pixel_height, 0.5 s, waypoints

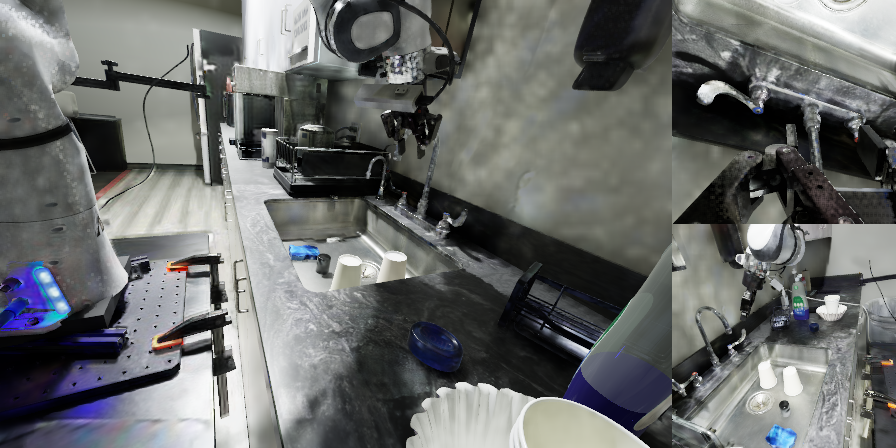R 189 71 660, 33 89 33, -71 0 71, 49. Camera 299, 4 39 92, 99 -11 0

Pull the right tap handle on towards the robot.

R465202136501472500499
